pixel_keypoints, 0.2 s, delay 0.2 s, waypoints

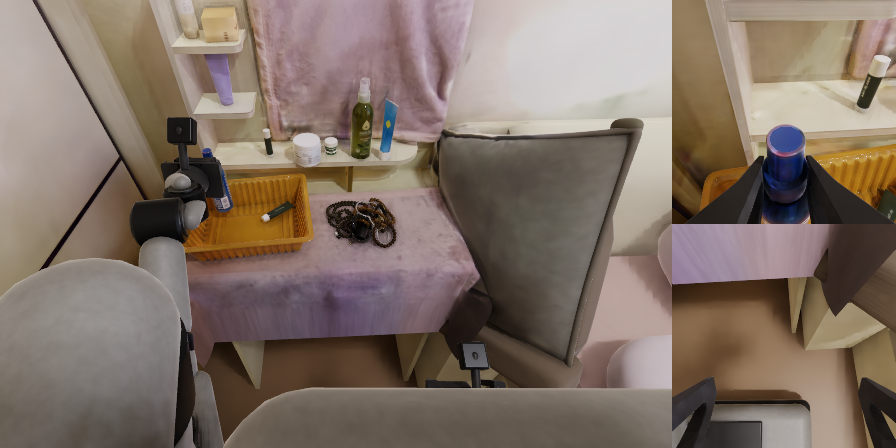R 223 306 630, 1 3 100, 100 1 -1, 89. L -254 -119 670, 1 -47 88, 100 1 -1, 25. Base. Camera 554, 0 -70 -72

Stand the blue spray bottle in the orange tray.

R643792500590739500644740500 L347451510378418508369418508 B500500500
